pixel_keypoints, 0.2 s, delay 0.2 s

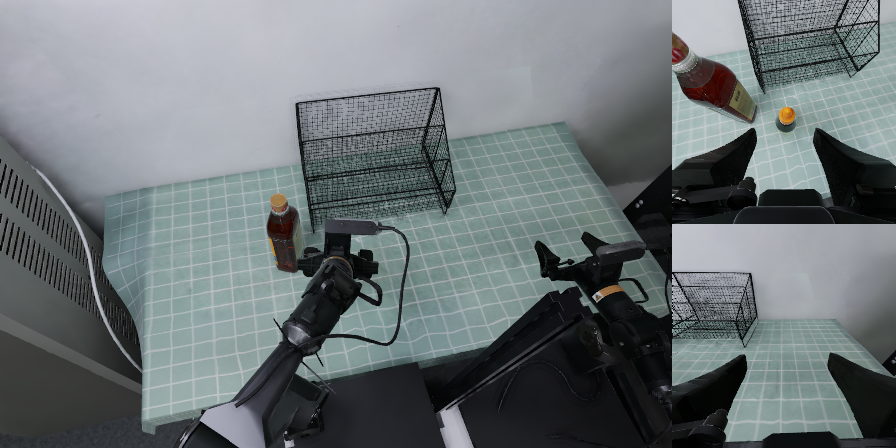R 479 40 886, -18 -66 73, 98 -17 9, 100. L 6 65 823, 4 -11 99, 100 5 -3, 73. Camera 940, 0 -52 -85

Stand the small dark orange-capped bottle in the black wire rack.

L502565523525548519482545519
